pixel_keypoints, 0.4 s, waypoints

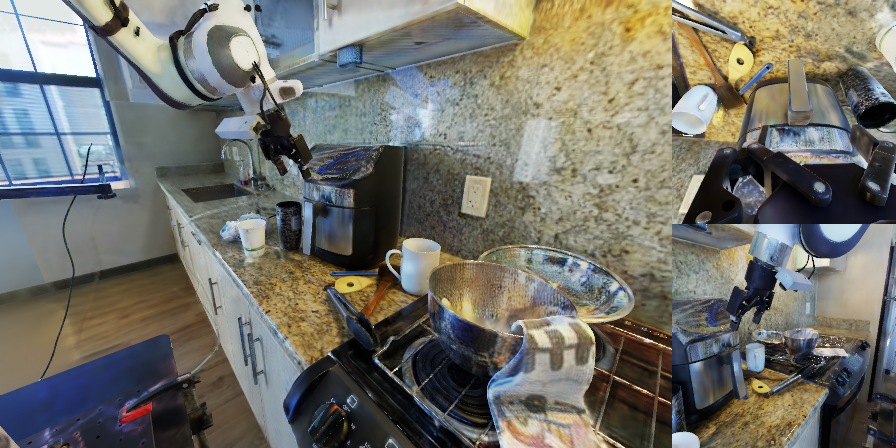R -101 -118 654, 29 75 59, -73 -23 64, 86. Camera 386, 0 -94 -33

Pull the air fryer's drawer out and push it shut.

R441362505474433508449427500
